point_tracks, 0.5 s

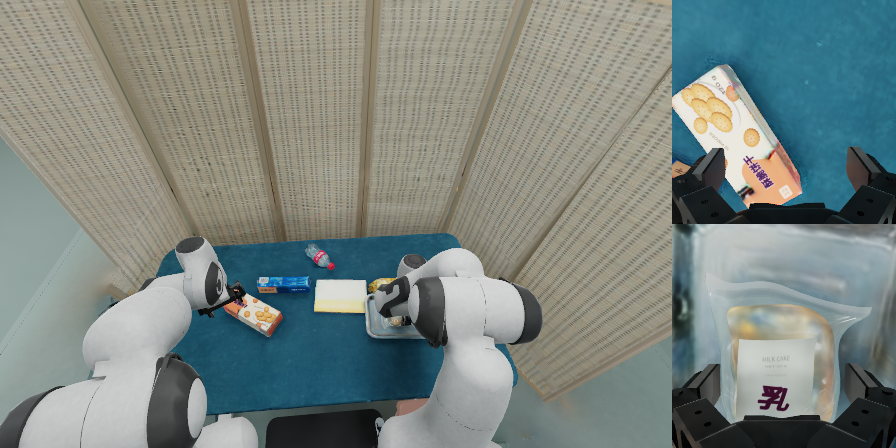R 247 340 1169, 2 69 72, 13 71 -69, 85. L -360 277 998, 2 69 72, -86 37 -34, 85. Camera 1120, -1 -69 -72
0: (404.9, 296.2, 1.082)
1: (396.6, 300.4, 1.205)
2: (404.2, 325.3, 1.133)
10: (215.2, 288.6, 0.911)
11: (210.4, 315.8, 0.980)
12: (241.8, 300.9, 1.015)

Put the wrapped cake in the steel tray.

0: (406.8, 288.7, 1.055)
1: (398.2, 293.6, 1.178)
2: (405.9, 318.7, 1.106)
10: (215.3, 288.6, 0.911)
11: (210.4, 315.8, 0.980)
12: (241.8, 301.0, 1.015)
